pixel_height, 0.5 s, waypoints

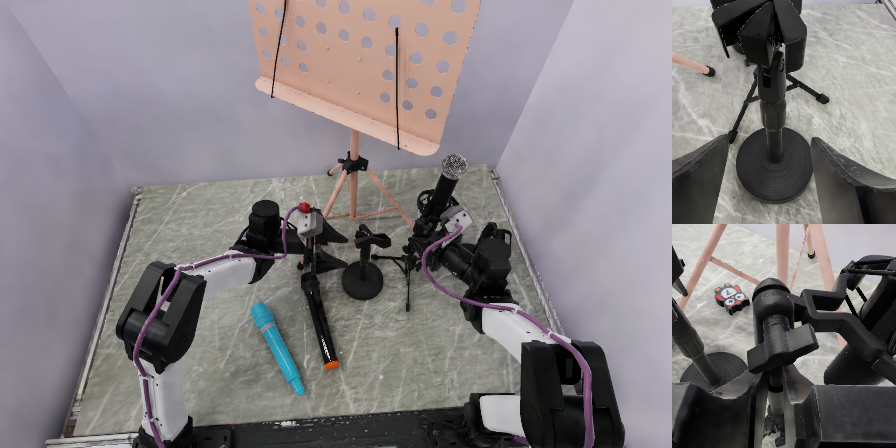R 166 738 471, -64 8 76, 76 -1 65, 10. L 0 767 457, 99 10 1, 1 0 -100, 61. Camera 924, -2 82 57, 100 2 0

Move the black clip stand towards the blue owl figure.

R415238185500500500490 L366252150500500500499
